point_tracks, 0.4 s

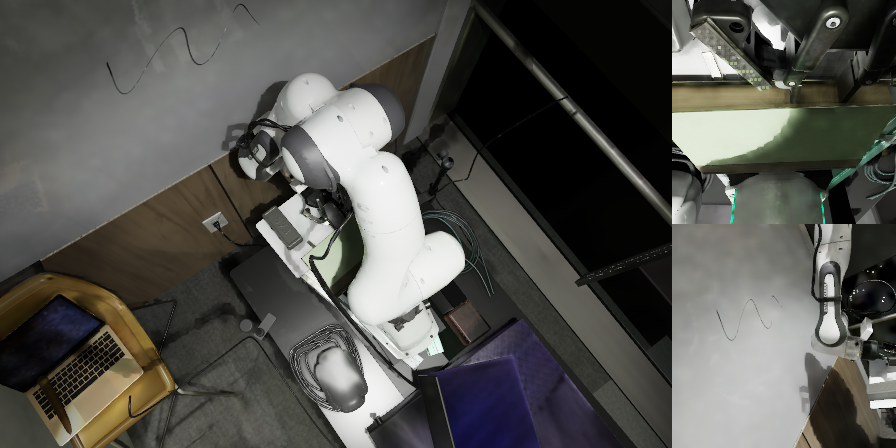R 8 -5 1294, 58 78 24, 75 -63 21, 40. Camera 1308, 0 -30 -95
0: (313.1, 187.6, 1.265)
1: (330.9, 229.0, 1.288)
2: (347.1, 215.5, 1.300)

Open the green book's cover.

0: (318.1, 187.4, 1.217)
1: (336.3, 230.4, 1.240)
2: (353.0, 216.3, 1.252)
